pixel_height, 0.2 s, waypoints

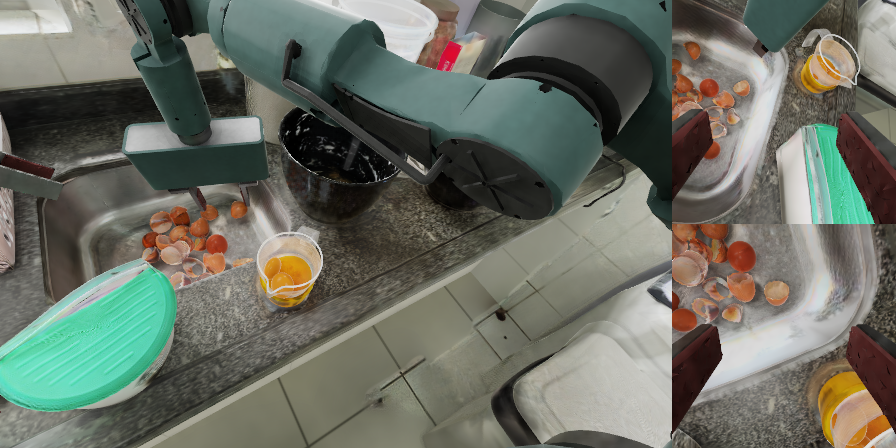R -106 390 338, 10 98 17, 97 -14 18, 58. L -261 280 242, 70 65 28, 63 -40 -66, 56. Base. Head -26 55. Camera 493, 14 77 62, 98 -18 0

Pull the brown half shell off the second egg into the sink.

done
